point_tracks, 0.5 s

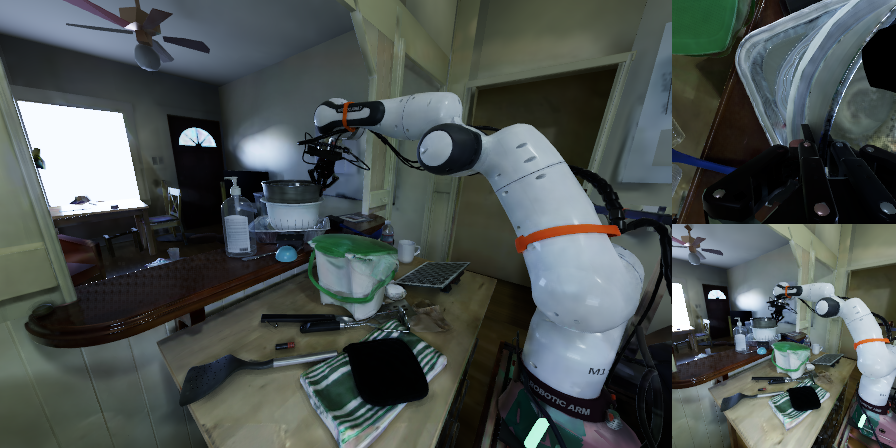R -67 -125 935, -22 92 32, -93 -30 22, 11. Camera 325, 2 -96 -27
0: (325.6, 163.6, 0.897)
1: (323.0, 194.2, 0.932)
2: (316.1, 192.2, 0.939)

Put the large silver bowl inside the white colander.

0: (325.7, 165.1, 0.899)
1: (321.9, 195.3, 0.935)
2: (317.3, 194.0, 0.939)
